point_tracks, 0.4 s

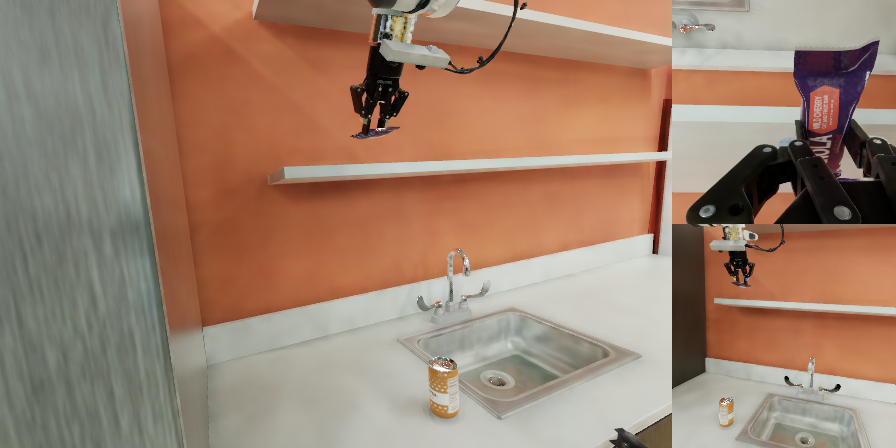R 83 -212 732, -13 86 49, -90 11 -43, 35. Camera 591, -6 -99 -13
0: (383.7, 72.1, 0.674)
1: (383.1, 130.3, 0.744)
2: (362.6, 130.0, 0.720)

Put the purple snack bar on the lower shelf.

0: (374.5, 80.6, 0.740)
1: (370.0, 133.5, 0.802)
2: (362.8, 133.6, 0.793)
